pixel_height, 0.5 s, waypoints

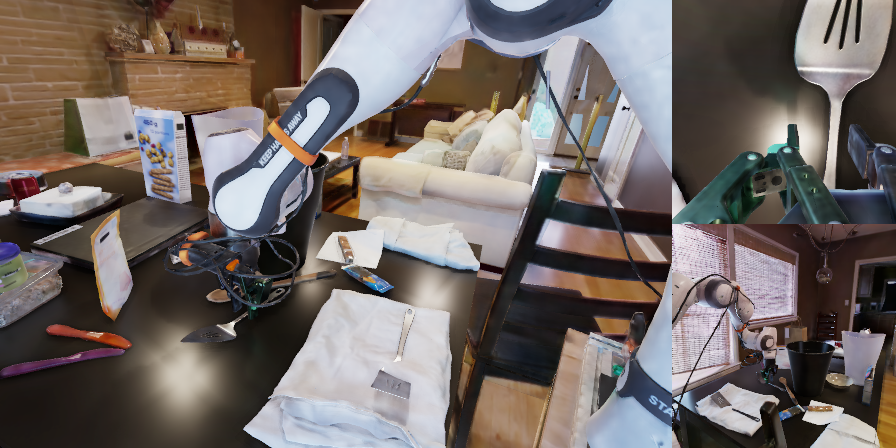R -161 450 579, 3 100 -1, -85 3 53, 42. Camera 479, 2 41 91, 100 -4 0

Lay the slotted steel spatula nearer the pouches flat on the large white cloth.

R241314013501500503501
